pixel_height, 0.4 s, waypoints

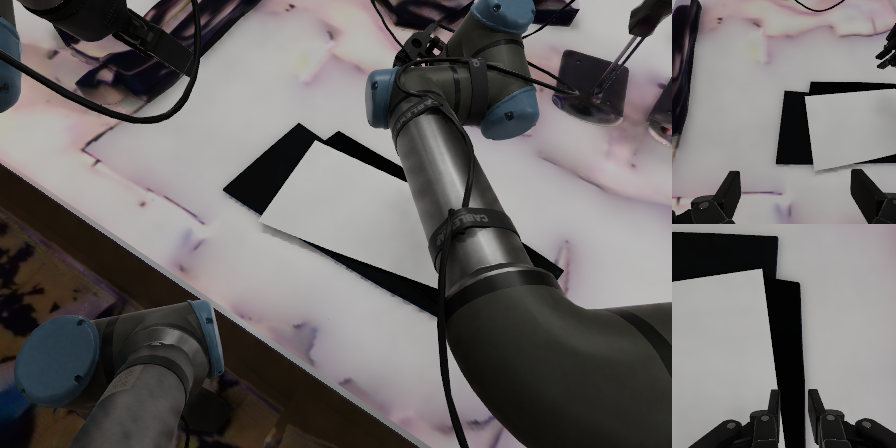R 163 654 558, -24 95 18, 59 0 81, 26. L -208 395 448, 25 88 41, 84 2 -54, 88. Camera 822, 3 89 46, 100 -3 0

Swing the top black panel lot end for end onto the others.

R405126162499497499501
